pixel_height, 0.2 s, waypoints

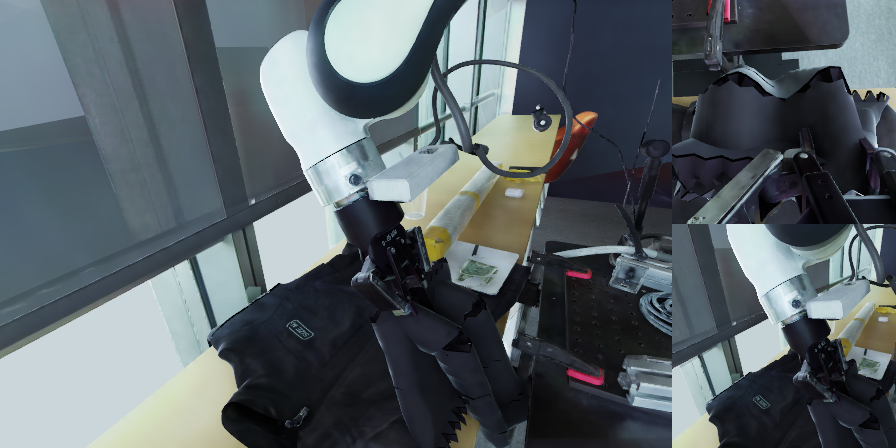R 80 276 326, 40 88 -26, -57 2 -82, 33. Camera 444, -4 41 91, 100 9 0

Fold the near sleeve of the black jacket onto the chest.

R410320153493499494467
